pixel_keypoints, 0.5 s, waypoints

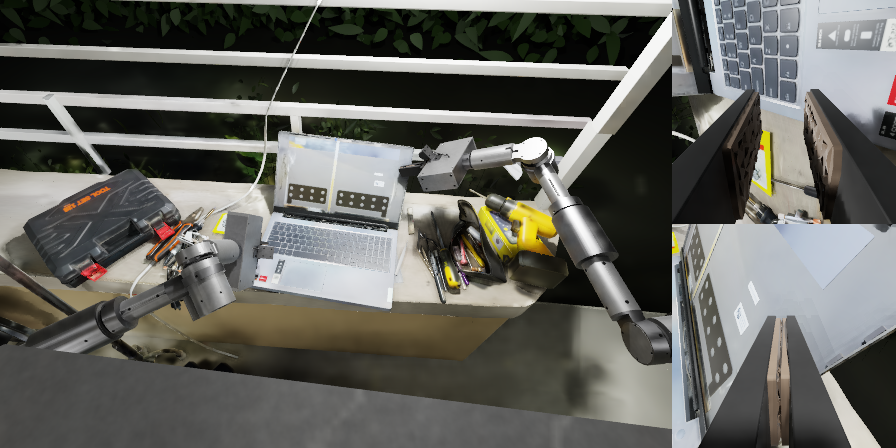R 182 -139 842, -70 2 72, 54 -65 54, 0. L -180 59 766, 10 5 99, -13 99 -4, 21. Base. Head 7 51. Camera 722, 0 -62 -78

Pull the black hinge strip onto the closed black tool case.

R614408471568422474571415474 L434514548447529540450501541 E500500
